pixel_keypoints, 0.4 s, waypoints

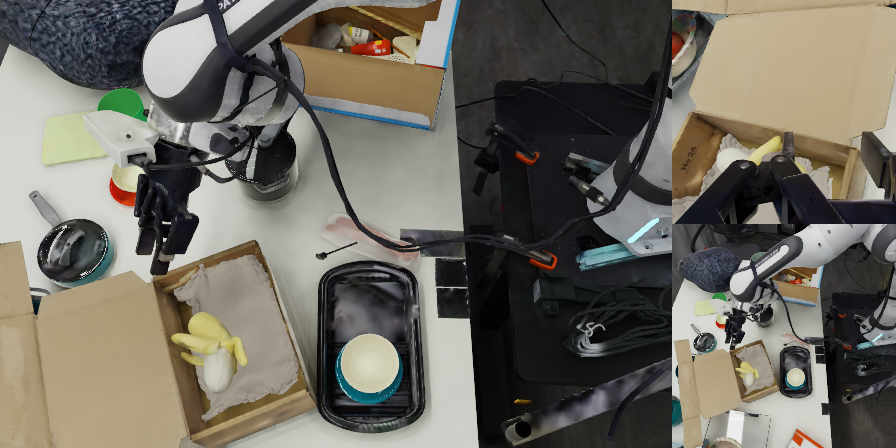R -244 45 750, -32 89 31, -58 -45 68, 51. Camera 854, -3 -46 -89

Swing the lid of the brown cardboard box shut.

R290447553265583515261558525
